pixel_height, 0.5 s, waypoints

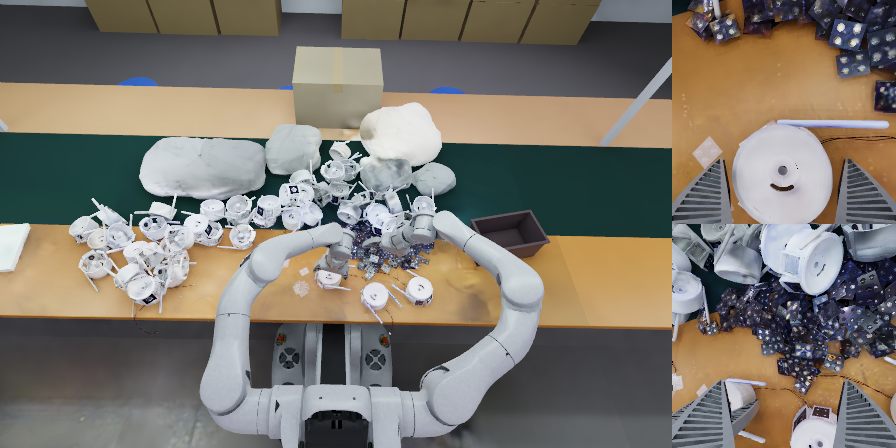R 188 1197 672, -27 93 26, 93 32 -19, 119. L 5 1332 642, -11 98 15, 97 14 -19, 118. Camera 1373, 2 83 55, 100 -2 0

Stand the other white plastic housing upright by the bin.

R379251176500500500501 L331267106500501498502
